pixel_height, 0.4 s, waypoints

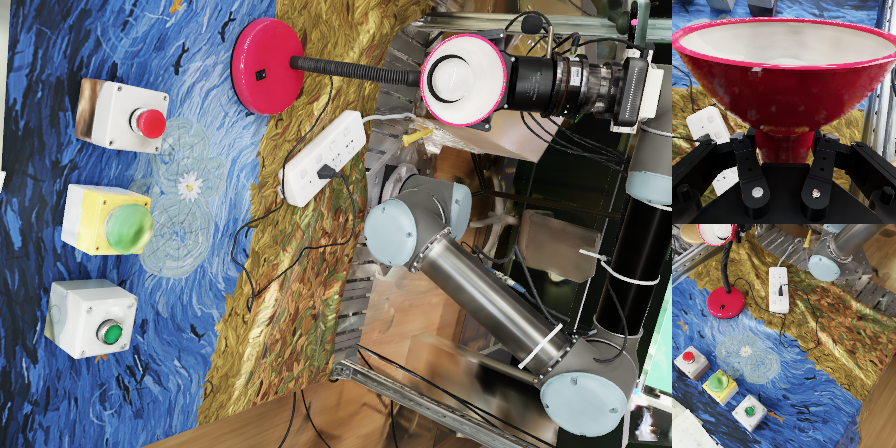R 733 400 -130, -50 86 6, 12 0 99, 52. Camera 623, 73 56 -40, 61 -79 0

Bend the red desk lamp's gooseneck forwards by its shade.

R431079225500500500460
